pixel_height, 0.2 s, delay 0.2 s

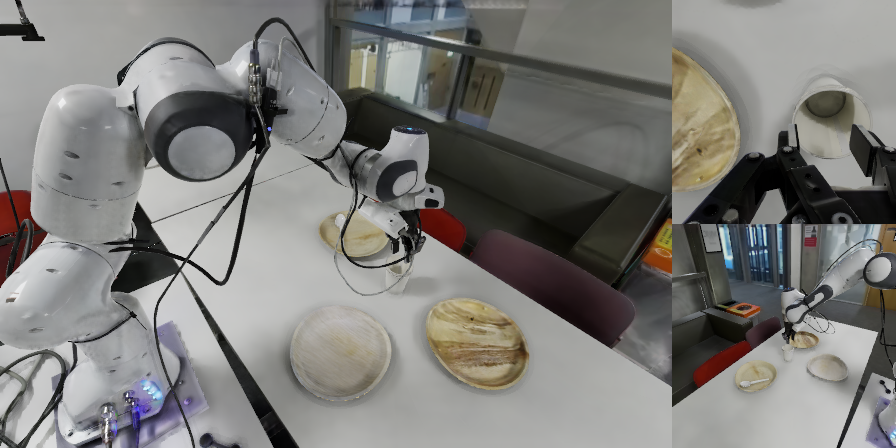R 193 610 635, 9 99 -7, -55 11 83, 44. Camera 765, 2 63 78, 100 -3 0

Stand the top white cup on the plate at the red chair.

R401258126508504511499
